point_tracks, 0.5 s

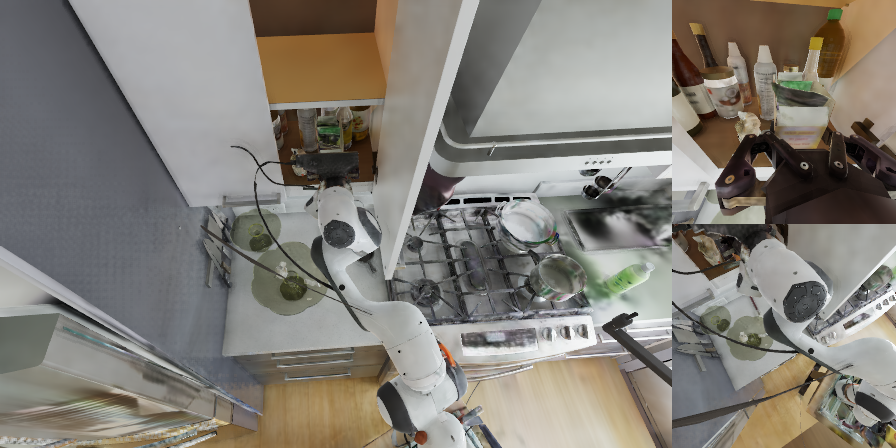R -15 -191 1037, -7 -63 77, 100 -5 4, 72. Camera 1407, 0 -54 -84
0: (333.4, 180.1, 0.944)
1: (315.0, 158.5, 1.035)
2: (346.8, 157.1, 1.039)

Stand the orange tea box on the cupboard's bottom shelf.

0: (331.2, 179.8, 0.956)
1: (320.0, 158.4, 1.048)
2: (337.8, 157.4, 1.050)
